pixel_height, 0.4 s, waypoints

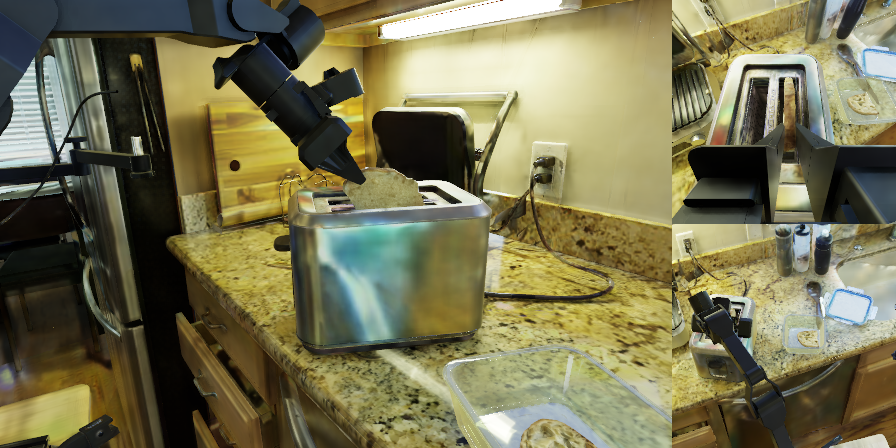R 23 102 539, 66 74 10, 12 3 -99, 10. Camera 333, -1 30 95, 100 3 0

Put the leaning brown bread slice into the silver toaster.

R356184219499501502501
